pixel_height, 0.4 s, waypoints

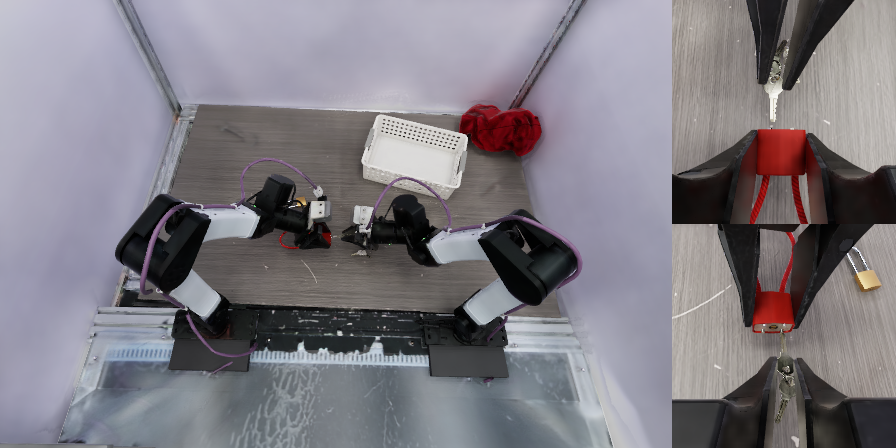R 42 826 414, -93 33 17, 10 -23 97, 15. L -6 839 414, 89 45 -3, -2 -3 -100, 34. Camera 909, 2 88 48, 100 -2 0

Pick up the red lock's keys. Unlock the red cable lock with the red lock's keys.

R346236083500500500493 L331235074501499500493
